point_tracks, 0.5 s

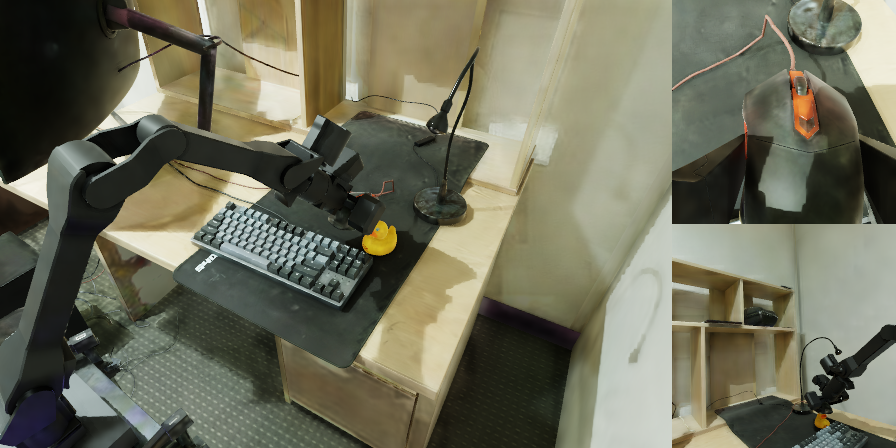R 34 -32 838, 49 20 85, 73 44 -53, 59. Camera 622, 0 -77 -64
0: (321.3, 190.6, 0.736)
1: (338.8, 199.0, 0.859)
2: (369.7, 216.1, 0.817)

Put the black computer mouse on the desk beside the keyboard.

0: (205.9, 179.4, 0.798)
1: (232.7, 188.8, 0.922)
2: (258.1, 201.0, 0.889)
